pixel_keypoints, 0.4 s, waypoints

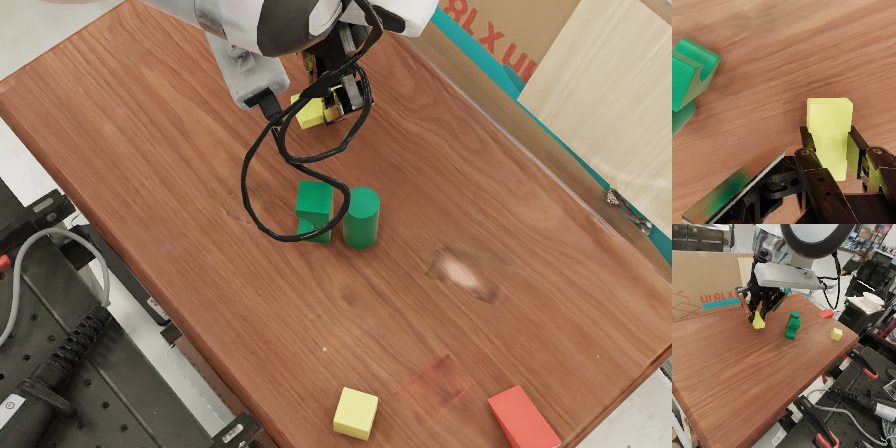R -7 -113 914, 0 43 90, -39 -83 40, 28. Camera 812, 0 -44 -90

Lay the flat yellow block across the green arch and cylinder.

R492235398493380415492348405
